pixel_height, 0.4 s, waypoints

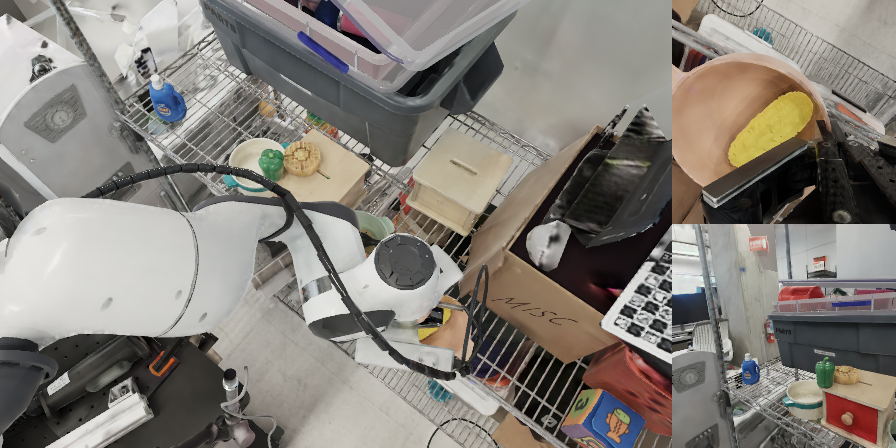R 117 843 235, 13 99 7, -98 11 17, 4. Camera 891, -1 89 46, 100 1 0

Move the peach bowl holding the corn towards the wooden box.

R409318043503502498496
